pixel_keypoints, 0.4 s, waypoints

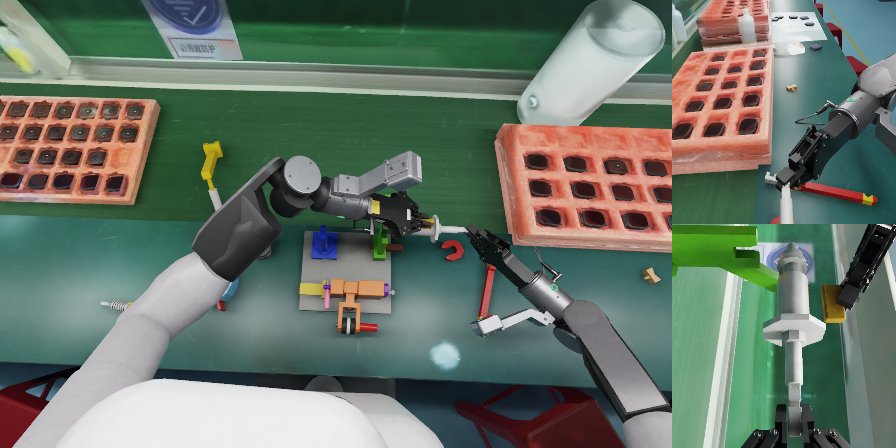R 269 13 703, -68 -70 24, 1 -33 -94, 10. L 163 -7 659, 87 19 46, -3 94 -33, 7. Camera 841, 0 -33 -94

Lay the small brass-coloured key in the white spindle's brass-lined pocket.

R682576500632512493636507507 L536473499587503504586487501
